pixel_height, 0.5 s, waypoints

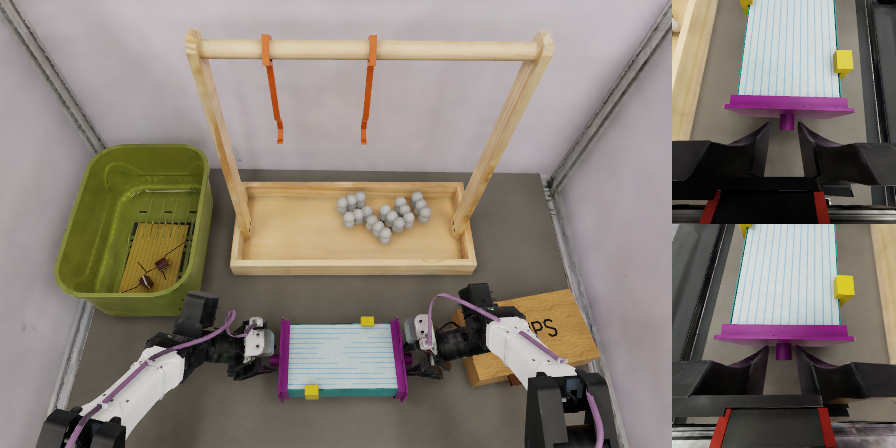R 152 983 251, -87 49 -8, -7 4 100, 43. L -124 974 256, 86 51 6, 6 1 -100, 44. Camera 1050, 1 86 50, 100 -1 0

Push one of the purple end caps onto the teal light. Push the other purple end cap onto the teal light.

R418354092503500500501 L260358094496500501500
